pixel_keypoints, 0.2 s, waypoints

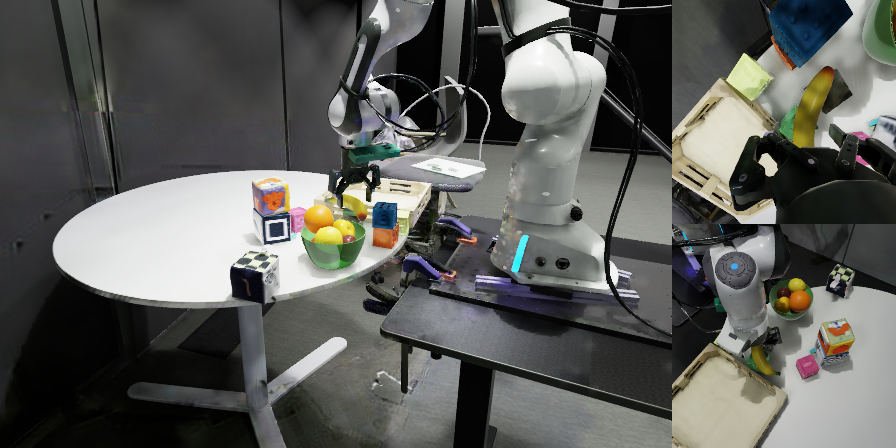R 51 -54 1315, 1 93 38, -88 18 -43, 88. Camera 511, 0 -93 -37

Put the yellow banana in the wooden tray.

R519408500529468494507474507
